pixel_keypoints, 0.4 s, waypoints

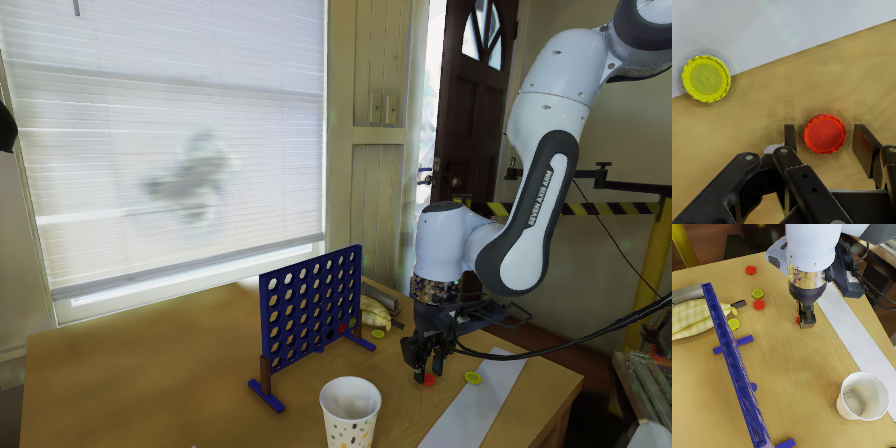R 186 301 697, -1 97 24, -87 11 -48, 46. Camera 479, 1 -97 -25

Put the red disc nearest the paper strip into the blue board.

R594644504602714507576732503
